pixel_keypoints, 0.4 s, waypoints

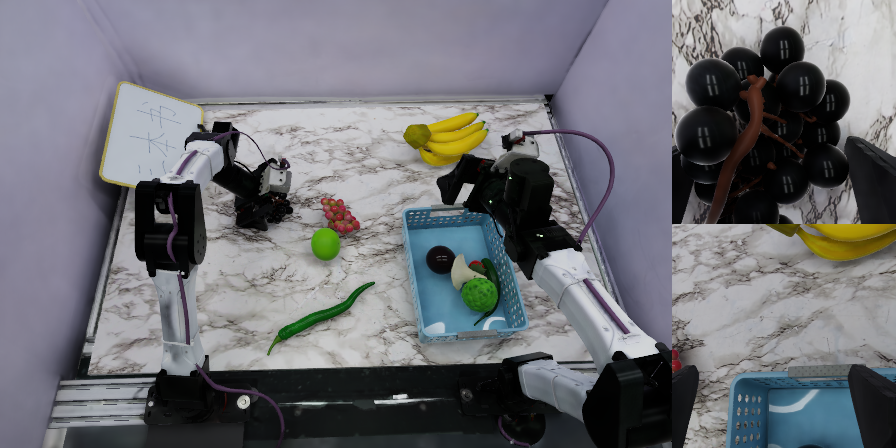R 250 -82 913, -23 -60 77, 93 9 35, 89. L -163 -34 1098, 64 40 65, -2 86 -51, 89. Camera 964, 0 -49 -87

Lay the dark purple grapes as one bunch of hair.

R656491500 L392444500431493513433463488
